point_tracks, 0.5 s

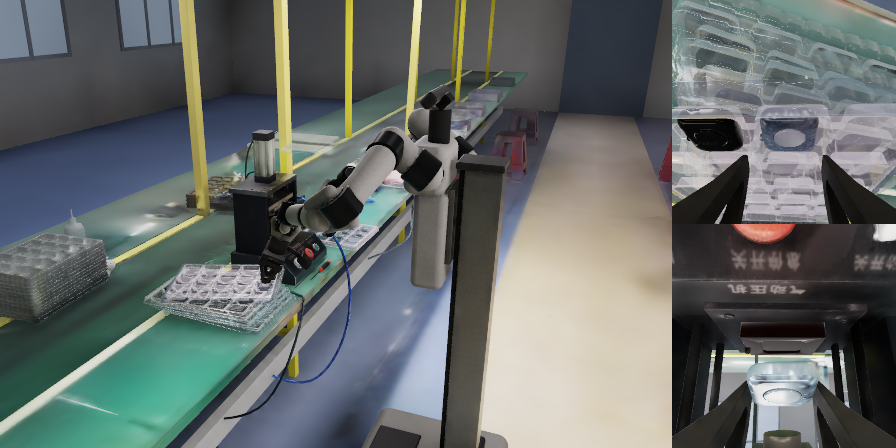R -138 6 2043, -66 59 47, -34 32 -89, 38. L -205 153 1775, -36 87 35, -5 35 -93, 46. Camera 867, 0 -94 -34
0: (318.3, 204.5, 1.987)
1: (298.7, 223.1, 2.069)
2: (291.8, 228.7, 2.017)
10: (279.7, 241.2, 1.733)
11: (264.4, 281.2, 1.744)
12: (268.1, 271.4, 1.806)

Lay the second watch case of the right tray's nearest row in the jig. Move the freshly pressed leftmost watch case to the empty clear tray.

0: (313.5, 205.3, 1.994)
1: (293.2, 224.0, 2.071)
2: (287.1, 228.9, 2.025)
10: (285.5, 235.4, 1.725)
11: (269.2, 275.3, 1.734)
12: (272.3, 265.9, 1.795)
